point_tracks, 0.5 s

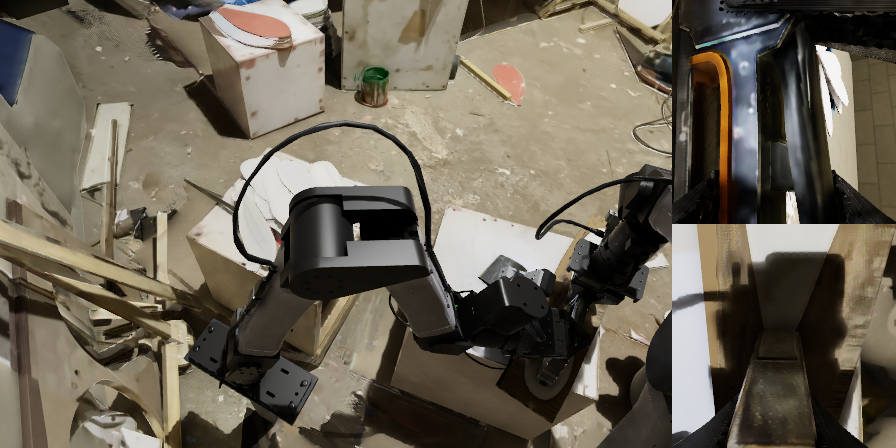R 409 117 714, 0 60 80, 84 44 -33, 25. L 361 178 666, 92 20 34, 38 -27 -88, 48. Camera 704, 0 -58 -81
0: (620.7, 256.0, 0.618)
1: (568.9, 288.3, 0.721)
2: (596.5, 301.4, 0.707)
10: (508.3, 330.3, 0.625)
11: (589.2, 338.3, 0.635)
12: (551.2, 339.8, 0.696)

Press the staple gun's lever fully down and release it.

0: (614.8, 262.4, 0.631)
1: (571.6, 299.2, 0.728)
2: (583.8, 304.9, 0.722)
10: (509.3, 338.2, 0.620)
11: (560.0, 348.2, 0.676)
12: (547.5, 346.8, 0.692)
